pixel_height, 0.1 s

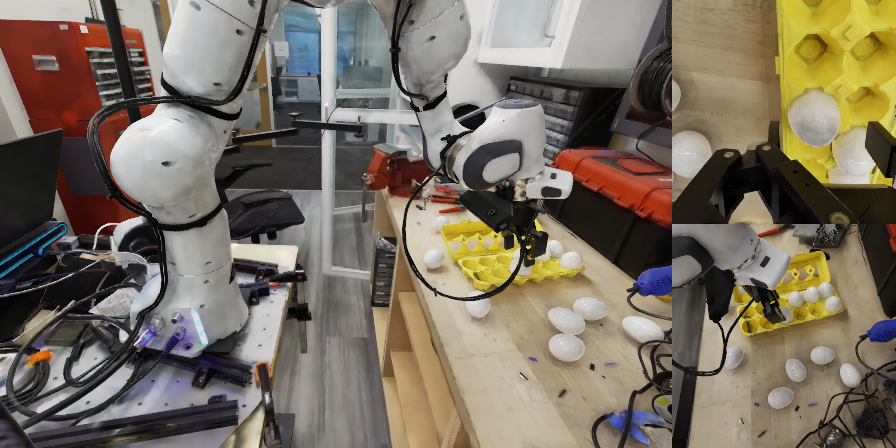R 424 398 621, 32 95 7, -18 -2 98, 64. Camera 478, 1 47 88, 100 -2 0

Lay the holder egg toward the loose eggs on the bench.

R521260064499496496499
